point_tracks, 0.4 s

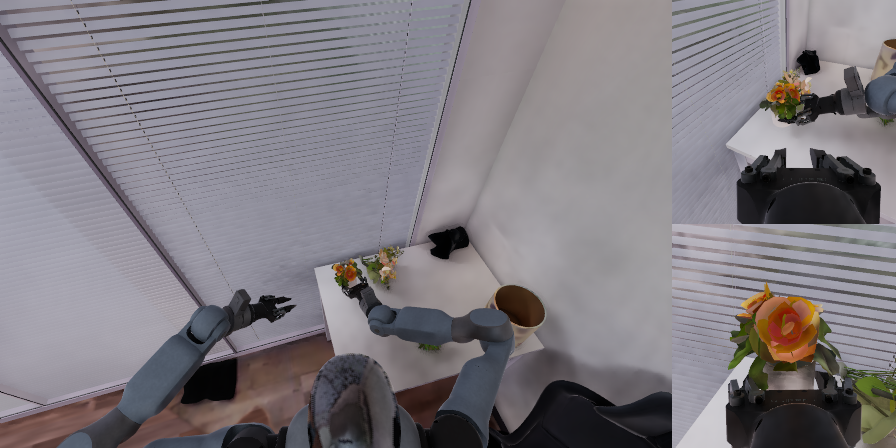R 55 234 1321, -36 -35 87, 89 -41 20, 69. L -154 273 1054, 64 1 77, 63 57 -53, 31. Camera 1240, -3 -67 -74
0: (360.6, 292.8, 1.217)
1: (339.6, 282.4, 1.312)
2: (357.6, 273.2, 1.330)
10: (263.0, 310.0, 0.962)
11: (295.6, 308.1, 1.041)
12: (287.5, 297.8, 1.068)

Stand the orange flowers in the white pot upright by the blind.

0: (346.6, 288.6, 1.294)
1: (333.0, 274.4, 1.392)
2: (343.1, 271.3, 1.402)
10: (263.0, 310.0, 0.962)
11: (295.6, 308.1, 1.040)
12: (287.5, 297.7, 1.067)
